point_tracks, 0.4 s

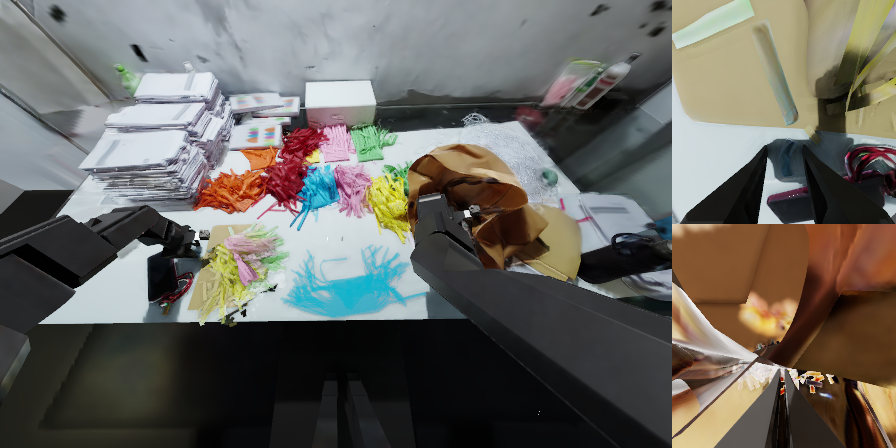R 457 23 693, 83 34 44, -10 87 -49, 4. L -500 94 668, 5 48 88, 18 86 -48, 42. Base. Camera 641, 0 -49 -87
0: (440.8, 218.6, 0.641)
1: (459.2, 227.3, 0.699)
2: (460.7, 233.0, 0.688)
10: (167.1, 236.2, 0.563)
11: (193.8, 258.8, 0.653)
12: (196.9, 242.6, 0.683)
base: (0.000, 0.000, 0.000)

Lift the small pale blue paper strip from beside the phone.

0: (440.1, 218.2, 0.641)
1: (458.5, 227.3, 0.699)
2: (459.7, 232.1, 0.689)
10: (167.0, 236.3, 0.563)
11: (193.9, 257.5, 0.656)
12: (196.5, 243.9, 0.681)
